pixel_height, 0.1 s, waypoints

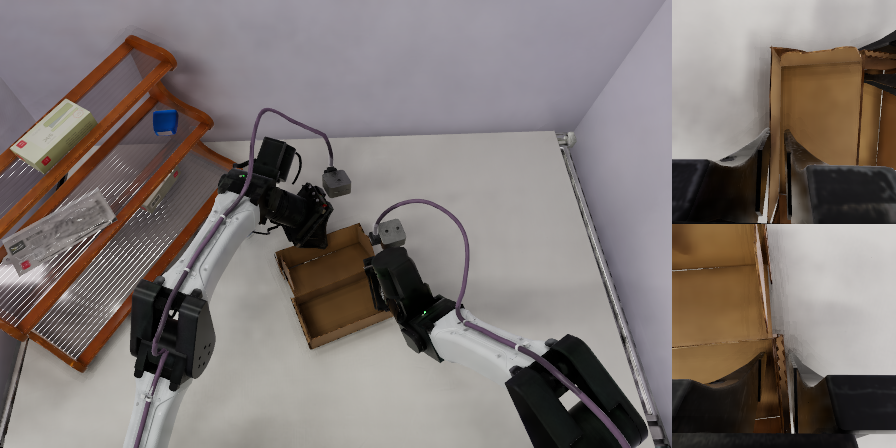R 101 896 345, -19 67 72, 95 -5 29, 27. L -17 871 421, 72 70 6, 36 -30 -88, 15. Camera 918, 1 89 46, 100 -1 0

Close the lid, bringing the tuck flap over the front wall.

R383281021499500500501 L322241042499499500496
